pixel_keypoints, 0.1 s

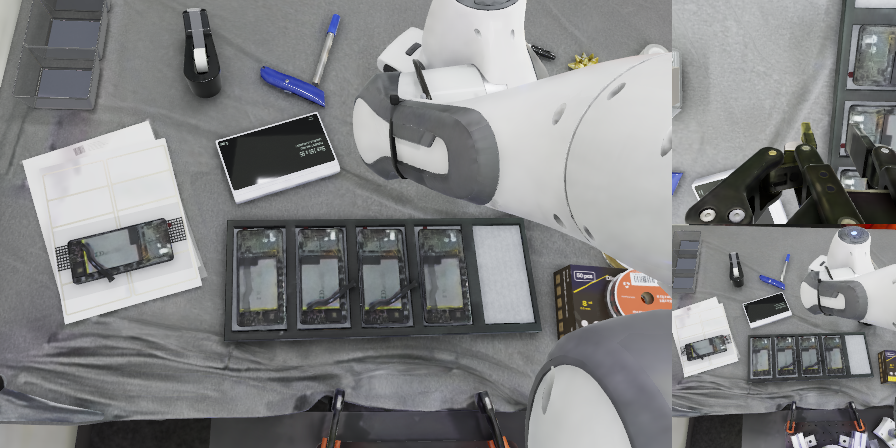R 131 -95 819, 0 34 94, 2 94 -34, 31. Camera 899, 7 -35 -93

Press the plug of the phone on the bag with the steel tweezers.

R636324509614366508618416506
